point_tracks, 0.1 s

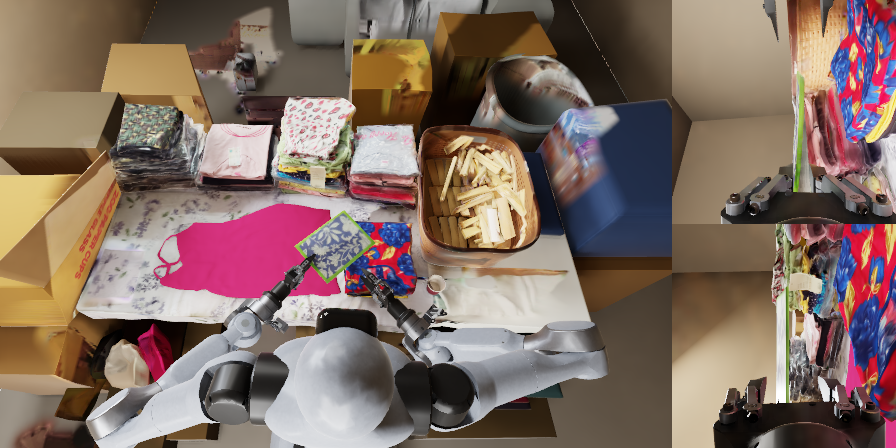R 86 157 1179, -65 -66 37, -2 51 86, 56. L -72 105 1193, 64 -66 40, -6 47 88, 16. Camera 1323, 2 -50 -86
0: (391.0, 303.1, 1.135)
1: (364.6, 269.8, 1.147)
2: (362.7, 279.3, 1.212)
10: (286.8, 285.2, 1.145)
11: (313.1, 259.7, 1.209)
12: (313.3, 255.3, 1.177)

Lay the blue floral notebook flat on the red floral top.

0: (385.6, 297.8, 1.142)
1: (359.4, 264.8, 1.154)
2: (357.8, 274.4, 1.219)
10: (286.8, 285.2, 1.145)
11: (313.2, 258.7, 1.202)
12: (313.2, 256.3, 1.184)
